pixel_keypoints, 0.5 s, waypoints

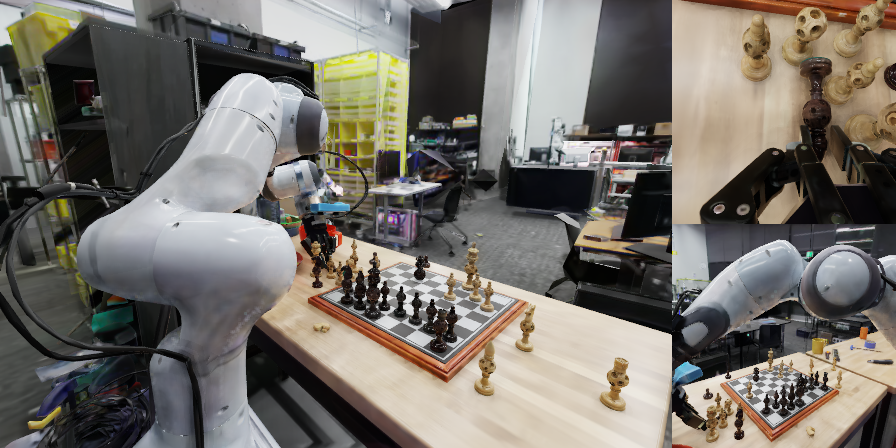R -31 125 1009, 29 92 -26, -71 3 -70, 19. Camera 387, 0 -97 -24

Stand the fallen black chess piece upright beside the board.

R480503499493555492487556506
